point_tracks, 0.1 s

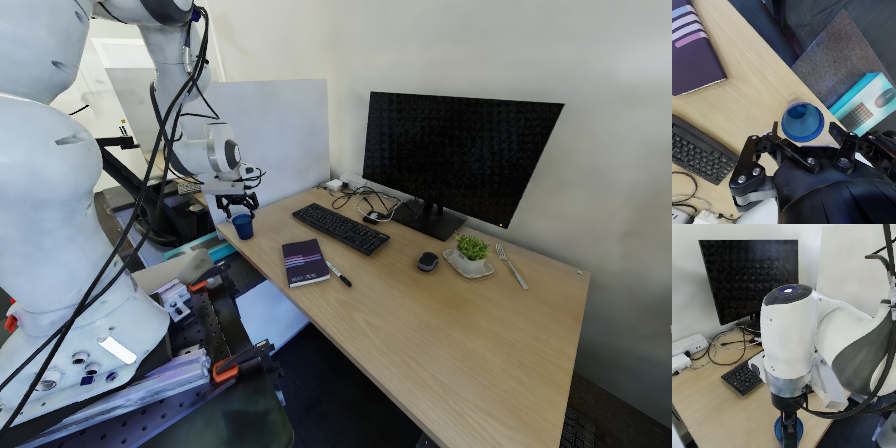R -367 -23 940, 2 85 53, -100 0 3, 89. Camera 567, -2 -84 -54
0: (234.2, 189.8, 0.876)
1: (255.5, 218.1, 0.938)
2: (228.0, 218.3, 0.941)

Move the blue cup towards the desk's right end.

0: (235.9, 194.0, 0.890)
1: (256.9, 221.5, 0.953)
2: (229.8, 221.7, 0.956)
